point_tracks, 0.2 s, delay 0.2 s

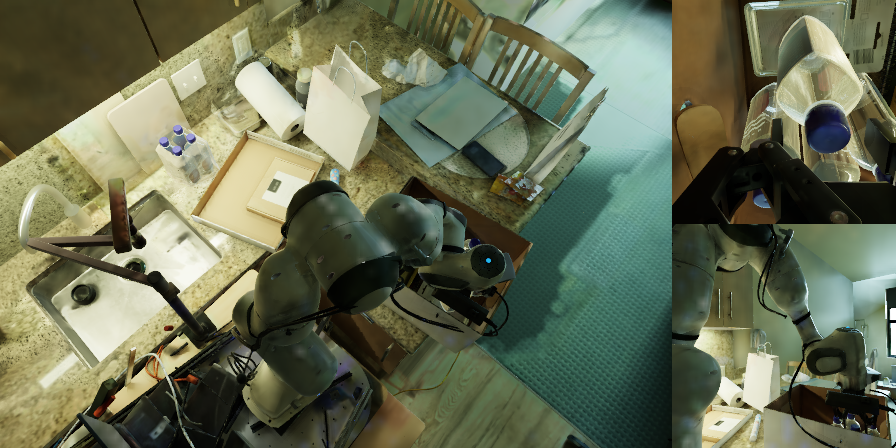R 361 164 1221, 14 26 95, -82 -51 26, 62. Camera 1489, 1 -46 -89
0: (472.1, 276.6, 1.106)
1: (478.8, 291.0, 1.210)
2: (452.5, 274.9, 1.231)

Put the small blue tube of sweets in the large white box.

0: (471.4, 276.6, 1.105)
1: (478.1, 291.0, 1.209)
2: (451.6, 274.7, 1.230)
